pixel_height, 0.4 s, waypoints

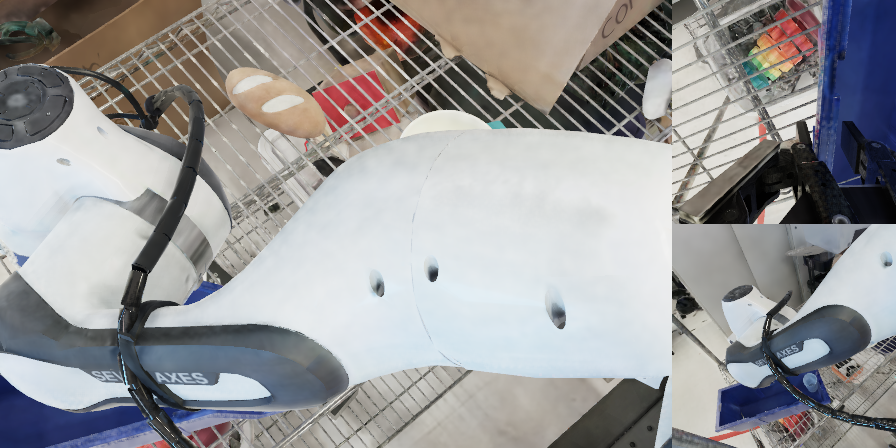R -240 749 267, -14 99 -4, 27 0 -96, 30. Camera 864, 0 90 44, 100 0 0

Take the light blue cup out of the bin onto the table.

R091305138502500499500
